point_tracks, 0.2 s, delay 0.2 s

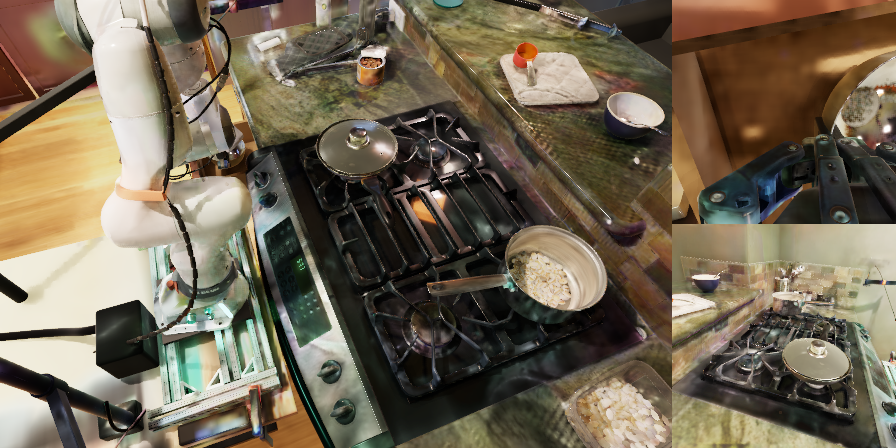R -339 -187 1308, -3 41 91, -17 -90 40, 4. Camera 840, 0 -57 -82
0: (218.2, 141.0, 1.198)
1: (227.2, 167.0, 1.303)
2: (226.6, 160.5, 1.313)

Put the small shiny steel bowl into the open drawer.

0: (219.9, 144.1, 1.208)
1: (229.0, 173.1, 1.307)
2: (228.1, 160.9, 1.326)
